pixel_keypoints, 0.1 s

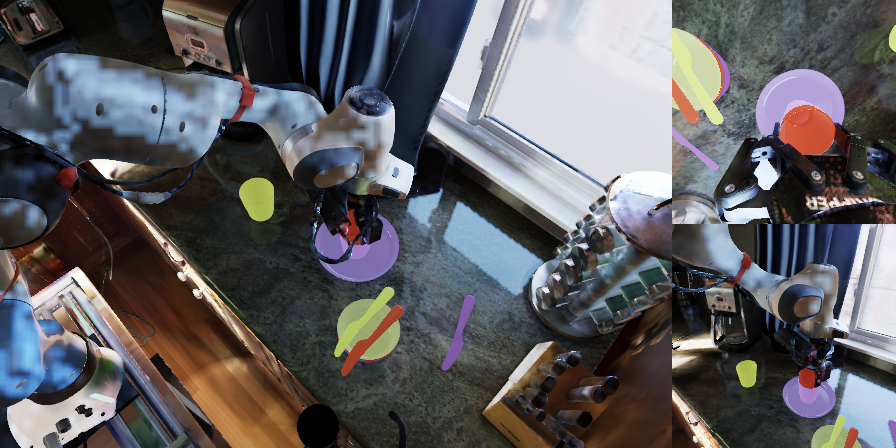R 40 6 961, -2 54 84, -46 -75 47, 76. Camera 921, 0 -53 -85

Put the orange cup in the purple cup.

R522456504532536501508478507
